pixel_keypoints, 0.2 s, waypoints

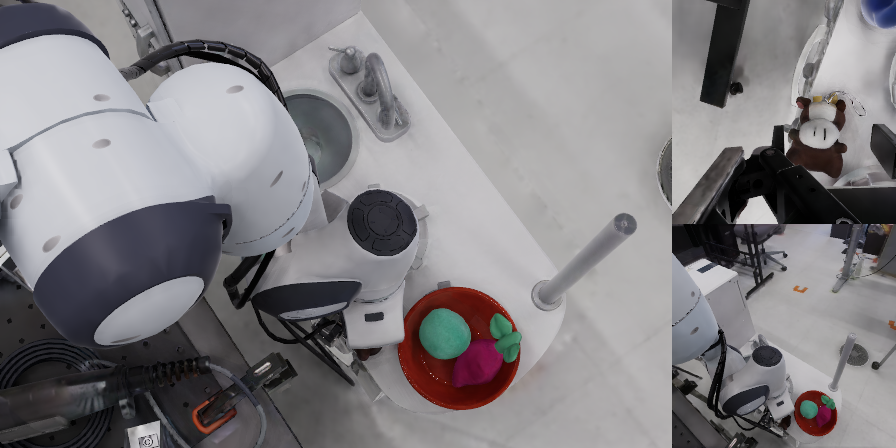R 18 114 1167, -8 34 94, 60 -74 31, 64. Camera 1232, 0 -25 -97

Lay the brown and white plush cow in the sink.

R525594505495670504536594505
